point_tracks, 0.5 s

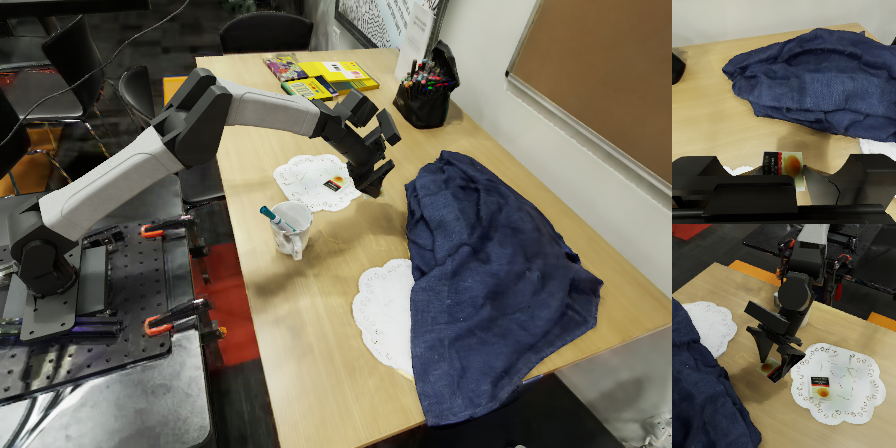R 87 -95 895, 66 41 64, 16 75 -64, 60. Camera 650, 9 -69 -72
0: (339.6, 160.3, 0.819)
1: (367.8, 174.7, 0.920)
2: (374.9, 196.8, 0.869)

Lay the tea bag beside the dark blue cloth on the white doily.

0: (339.6, 161.6, 0.821)
1: (368.3, 177.4, 0.919)
2: (374.2, 196.3, 0.875)
